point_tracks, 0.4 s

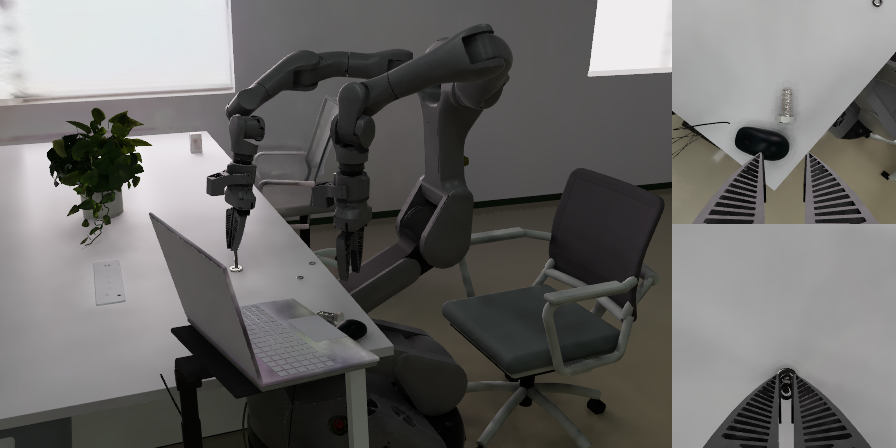R -294 60 1988, -14 96 24, -58 -28 77, 13. L 33 109 1642, 0 94 35, 50 -30 81, 46. Camera 817, 0 -94 -34
0: (237.3, 204.2, 1.959)
1: (235.3, 246.7, 1.975)
2: (230.0, 243.2, 2.001)
10: (350.4, 222.5, 1.600)
11: (356.6, 265.6, 1.669)
12: (343.1, 275.5, 1.615)

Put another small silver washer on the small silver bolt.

0: (237.6, 205.2, 1.960)
1: (235.4, 247.6, 1.977)
2: (230.4, 244.3, 2.001)
10: (350.5, 222.5, 1.600)
11: (356.8, 265.5, 1.669)
12: (343.1, 275.6, 1.615)
